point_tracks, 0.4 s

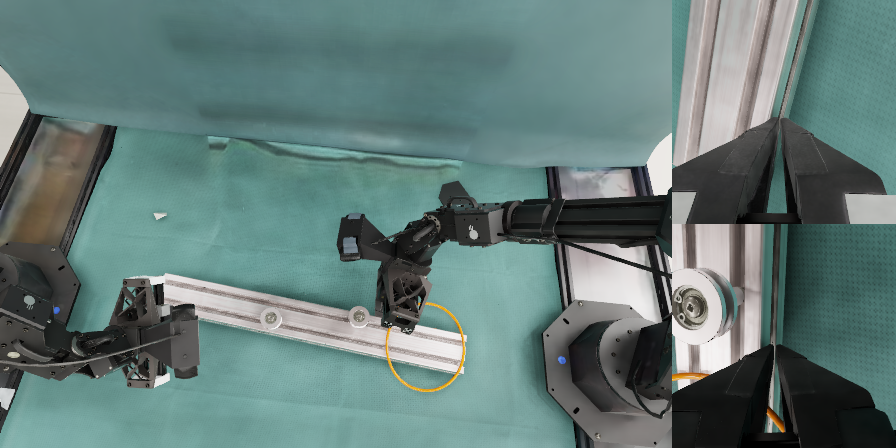R 72 140 690, -32 68 65, 13 -65 75, 0. L -249 150 683, 25 0 97, 5 100 -1, 0. Camera 719, 0 -41 -91
0: (414.3, 264.8, 0.612)
1: (380.8, 316.4, 0.683)
2: (381.4, 306.3, 0.698)
10: (123.8, 338.0, 0.567)
11: (179.1, 324.8, 0.683)
12: (178.6, 312.1, 0.683)

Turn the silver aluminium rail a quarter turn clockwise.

0: (416.2, 299.4, 0.595)
1: (384.0, 347.9, 0.669)
2: (383.1, 336.5, 0.683)
10: (145.2, 287.9, 0.597)
11: (192.4, 282.5, 0.714)
12: (189.4, 270.8, 0.715)
